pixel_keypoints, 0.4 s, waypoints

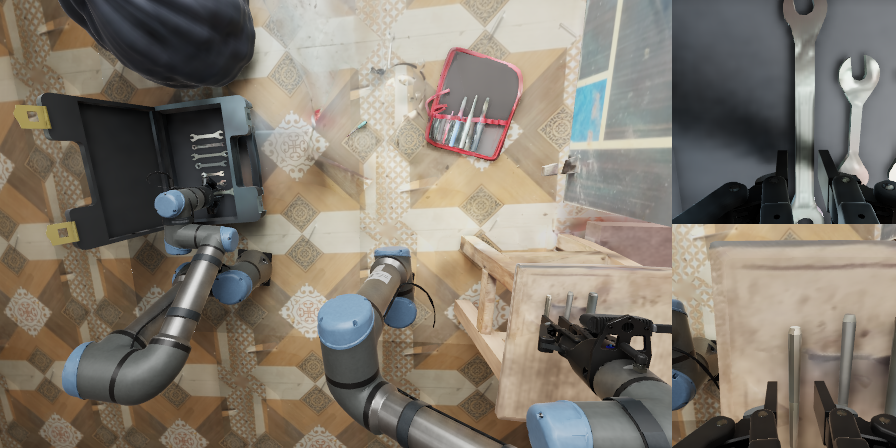R 431 195 625, 12 -19 97, 99 1 -12, 26. L -445 -116 1208, 11 -20 97, -10 -98 -19, 22. Camera 1175, -12 20 -97

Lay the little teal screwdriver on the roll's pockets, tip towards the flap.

R758702500706646499727648501 L351460405369445414372463415
